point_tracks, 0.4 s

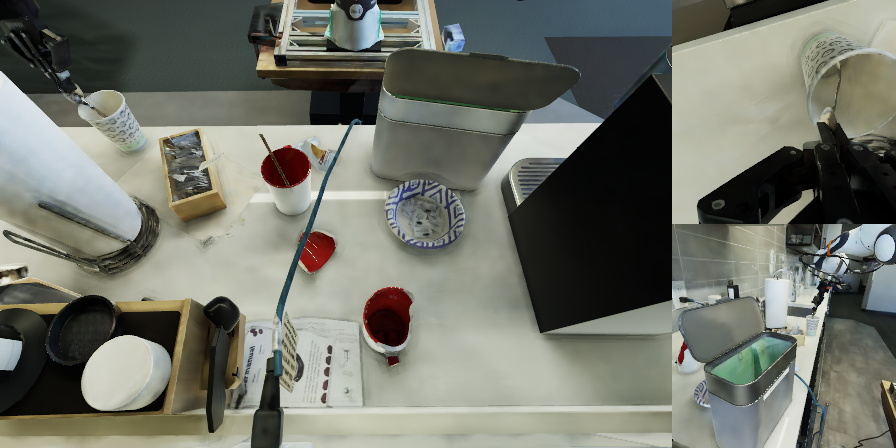R -510 -262 586, 6 66 74, 96 16 -23, 6. Camera 557, 0 -46 -89
0: (11.8, 9.9, 0.497)
1: (59.9, 84.4, 0.589)
2: (70.4, 85.3, 0.583)

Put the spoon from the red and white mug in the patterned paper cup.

0: (14.0, 15.6, 0.502)
1: (62.0, 89.7, 0.591)
2: (70.0, 90.2, 0.586)
